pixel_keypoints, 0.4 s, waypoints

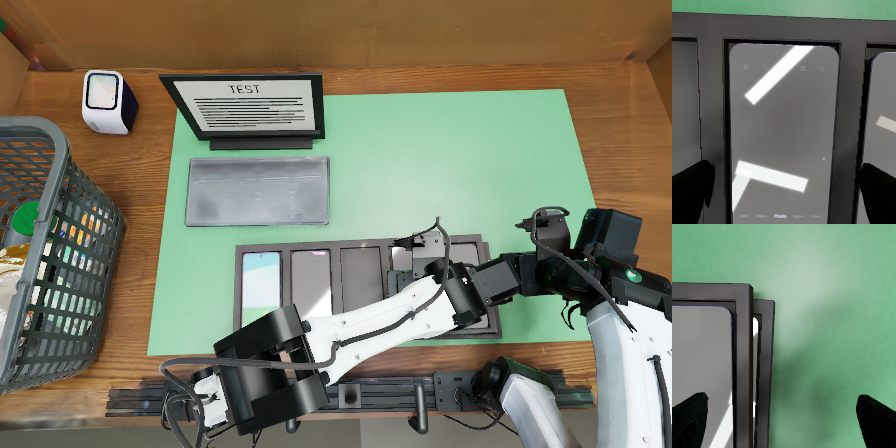R 337 77 688, -2 -1 100, 100 -6 2, 88. L 154 111 713, -1 0 100, 100 -6 1, 88. Camera 791, 0 -33 -94

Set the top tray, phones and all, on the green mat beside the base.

R726578500654566500715561500 L534605450563585454500591463
